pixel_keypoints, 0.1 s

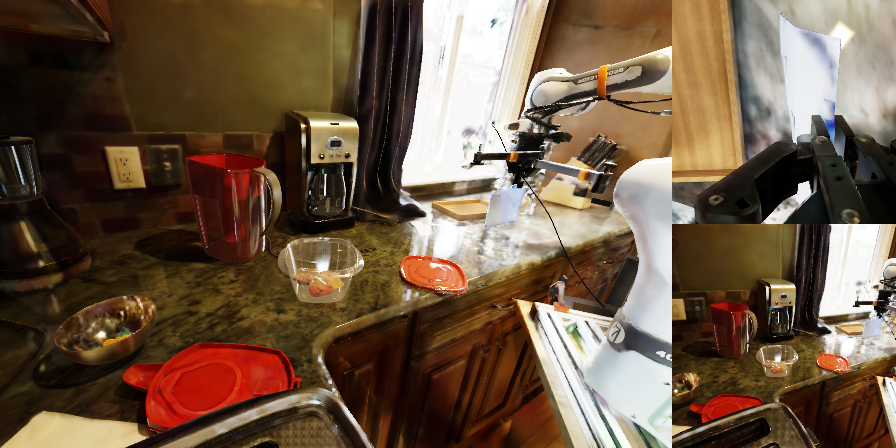R 627 -138 962, -5 93 36, 30 36 -88, 9. Camera 362, 4 -93 -37

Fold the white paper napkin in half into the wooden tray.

R690387501678439497682441507
